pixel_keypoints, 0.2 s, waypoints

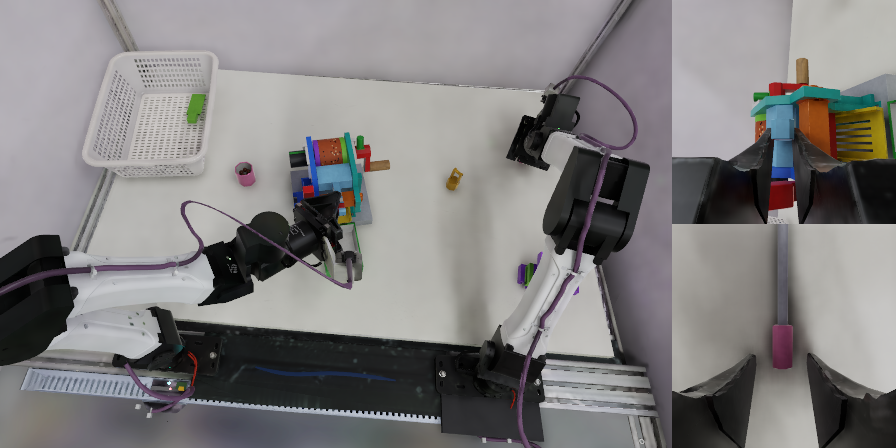R 458 -164 1004, 26 -20 95, 92 35 -18, 43. L 2 -38 743, 78 -44 45, 3 74 67, 14. Camera 829, 1 -46 -89

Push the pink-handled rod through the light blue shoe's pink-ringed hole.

R696402506676392504698403505 L446513500501475494501463506
